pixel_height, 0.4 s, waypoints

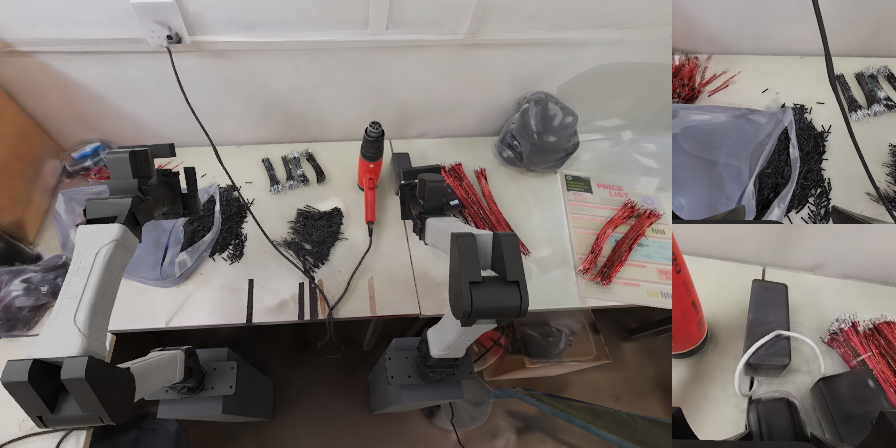R 231 828 532, 6 60 80, 99 -15 4, 49. L -337 661 422, -4 70 71, 100 -1 7, 74. Camera 877, 1 87 50, 100 -1 0

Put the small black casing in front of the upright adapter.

R414215023497501499464 L182208216500500500500
